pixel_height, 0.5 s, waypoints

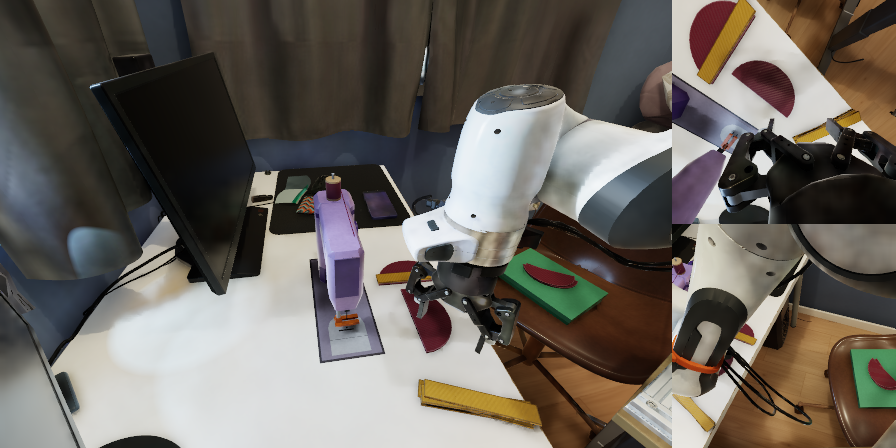R 169 398 291, -1 100 -1, 74 0 -67, 89. Camera 460, -1 55 83, 100 2 0

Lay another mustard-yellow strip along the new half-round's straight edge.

R475358070501576499500
